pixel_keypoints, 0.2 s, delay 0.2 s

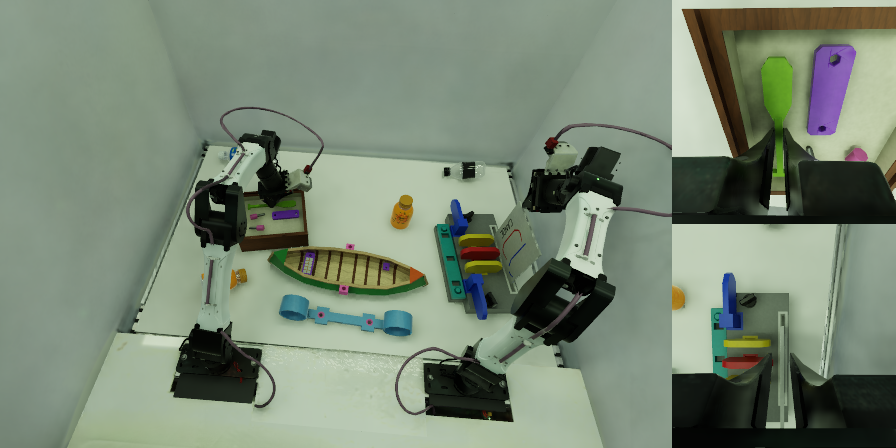R 497 -55 901, -3 -17 98, 100 0 3, 18. L -199 -66 1114, 22 52 82, 11 82 -55, 7. Camera 944, 2 -56 -83

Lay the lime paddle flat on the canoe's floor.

R724477500685468500702468500 L420424476437465481437458477
